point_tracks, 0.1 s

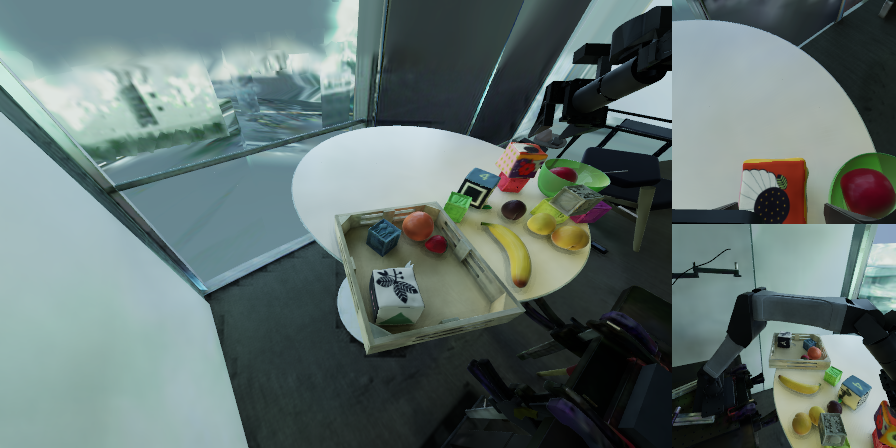R 564 -236 562, 11 -3 99, 99 11 -10, 74. Camera 423, 0 -69 -72
0: (598.7, 113.4, 0.442)
1: (528.6, 134.3, 0.566)
2: (567.1, 136.7, 0.557)

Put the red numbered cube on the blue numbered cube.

0: (589.6, 115.5, 0.454)
1: (523.0, 134.7, 0.578)
2: (560.6, 136.9, 0.568)
